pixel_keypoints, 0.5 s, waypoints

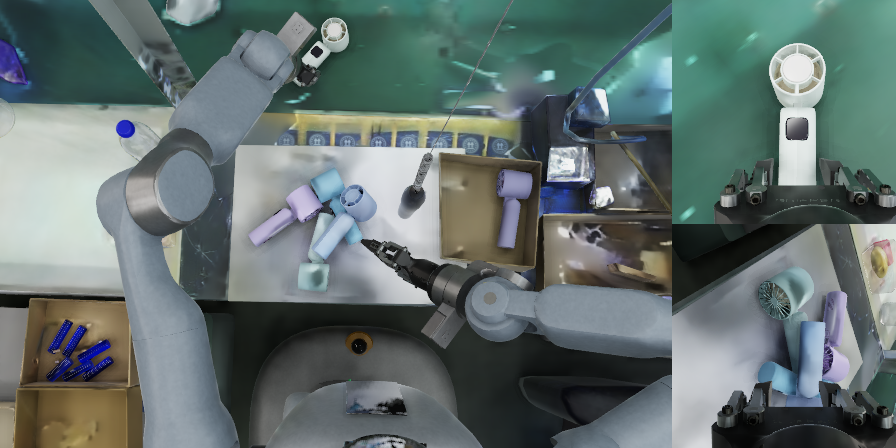R 67 45 1192, -60 -29 75, -57 -50 -65, 44. L -60 -323 1325, 20 -21 96, 75 66 -1, 45. Camera 1285, -1 -14 -99

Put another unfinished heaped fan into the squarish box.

R564570511528544508510516502 L445260450476281454449245454
